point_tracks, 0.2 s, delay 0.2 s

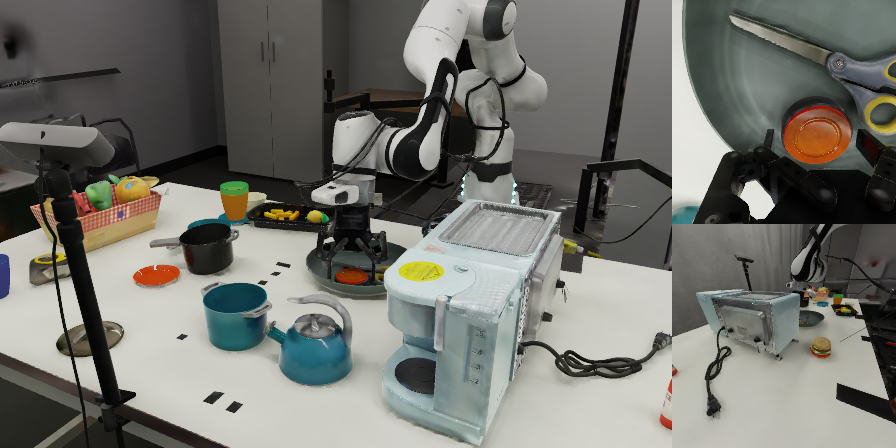R 32 117 1187, -2 98 21, 100 3 -8, 88. Camera 555, 0 -93 -36
0: (352.5, 224.0, 1.162)
1: (326.0, 278.4, 1.192)
2: (376.7, 280.6, 1.183)

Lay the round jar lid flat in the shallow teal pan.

0: (352.5, 224.1, 1.162)
1: (335.3, 278.9, 1.190)
2: (367.2, 280.3, 1.184)
